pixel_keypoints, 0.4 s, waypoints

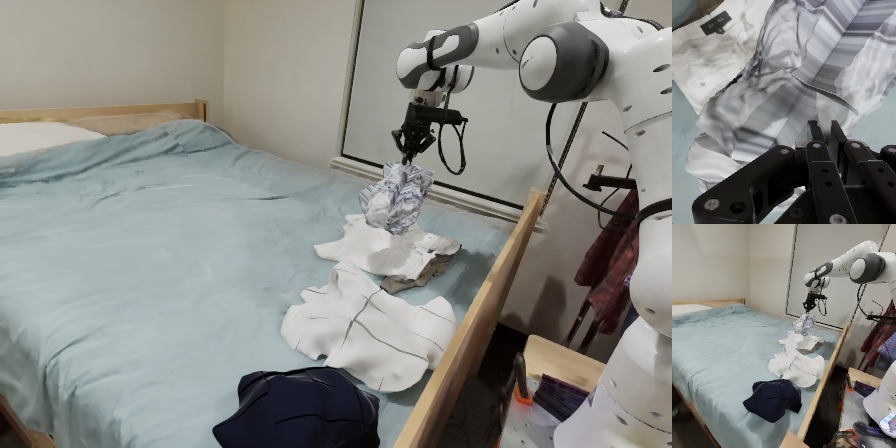R 209 -187 1113, -16 84 51, -97 -4 -24, 10. Camera 608, 12 -90 -42

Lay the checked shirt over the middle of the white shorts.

R582376555574431552569431555
